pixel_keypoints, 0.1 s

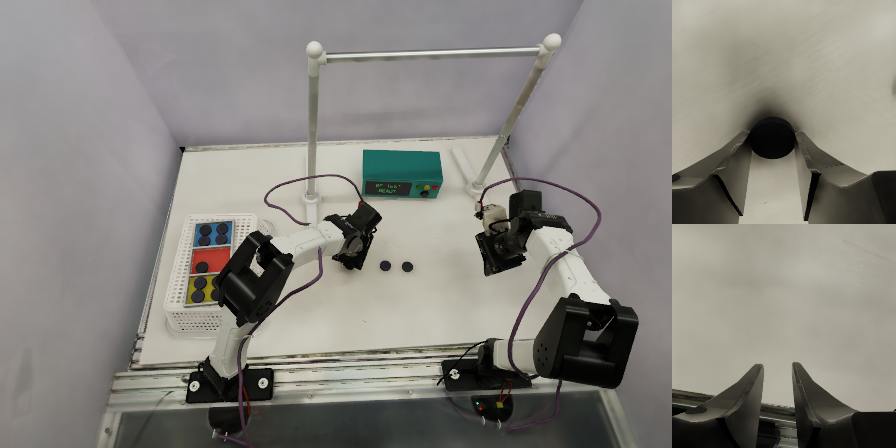R 393 114 892, -7 30 95, 95 -27 15, 22. L 42 108 996, 15 21 97, 92 33 -22, 28. Camera 926, -1 -52 -86

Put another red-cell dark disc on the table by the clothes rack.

R680552500647569501660564499 L510547497526559496506548498
